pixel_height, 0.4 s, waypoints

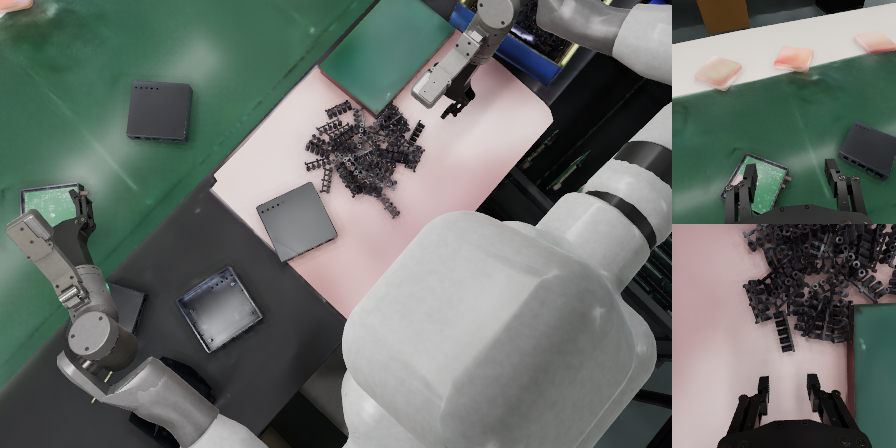R 180 1092 393, -27 92 -30, -75 0 66, 36. L -424 948 177, -49 41 77, 84 0 54, 66. Camera 1154, 0 99 16, 100 0 0

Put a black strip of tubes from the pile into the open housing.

R427118029500497501499 L060214204484516490490
